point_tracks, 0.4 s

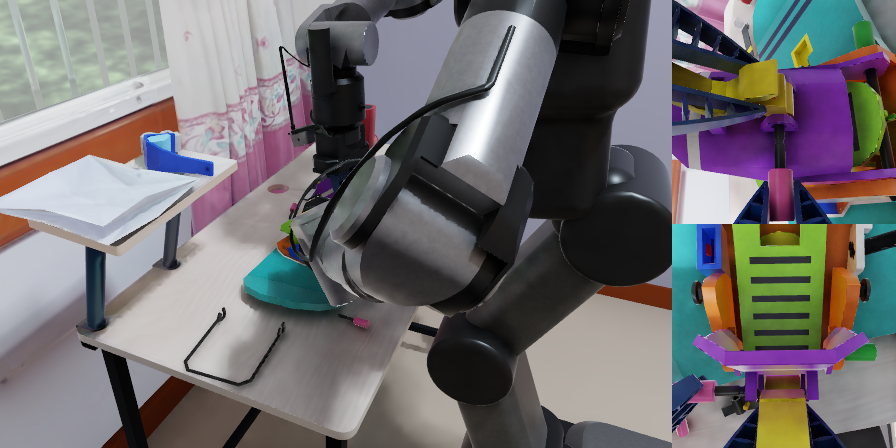R 22 -36 993, 6 89 45, 60 -39 69, 20. L -17 8 967, -2 -11 99, 46 88 11, 12. Camera 601, 0 -87 -50
0: (344.5, 139.6, 0.939)
1: (341.6, 207.9, 0.979)
2: (354.6, 199.7, 1.007)
10: (326.6, 238.4, 0.848)
11: (330.6, 236.9, 0.969)
12: (322.2, 220.7, 0.966)

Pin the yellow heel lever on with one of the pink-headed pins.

0: (344.4, 139.4, 0.939)
1: (342.5, 207.2, 0.981)
2: (353.7, 200.1, 1.005)
10: (330.1, 236.0, 0.854)
11: (332.3, 231.5, 0.974)
12: (327.1, 221.5, 0.972)
